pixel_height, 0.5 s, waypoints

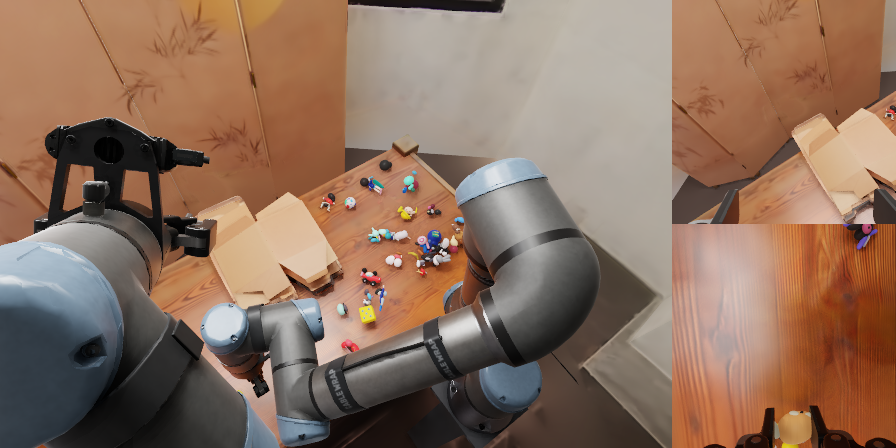R -179 923 224, 0 100 0, 53 0 -84, 26. L -213 368 258, -27 68 68, 96 28 11, 87. Camera 1033, 0 83 56, 100 0 0

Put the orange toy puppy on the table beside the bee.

R259379068500500500474 L147219664500500500501
